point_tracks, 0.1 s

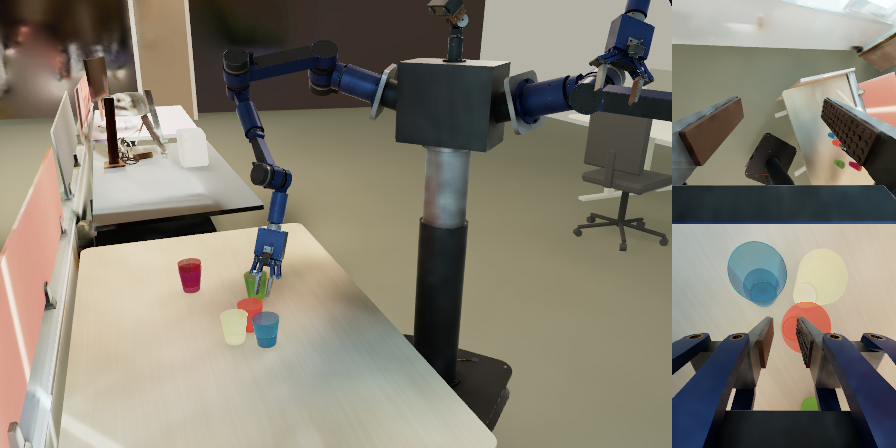R -212 193 1708, -18 98 2, -98 -18 12, 24. L 607 -277 1285, -30 94 -18, -94 -32 -12, 75. Base. Head -47 46. Camera 893, 0 -94 -34
0: (270.0, 250.0, 1.706)
1: (270.0, 292.3, 1.706)
2: (255.2, 289.3, 1.711)
10: (627.4, 47.9, 1.306)
11: (596.1, 89.0, 1.279)
12: (634.9, 104.3, 1.290)
base: (0.000, 0.000, 0.000)
head: (-0.815, 0.804)

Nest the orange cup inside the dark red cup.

0: (269.3, 252.2, 1.707)
1: (269.4, 294.5, 1.706)
2: (254.1, 291.4, 1.712)
head: (-0.813, 0.804)
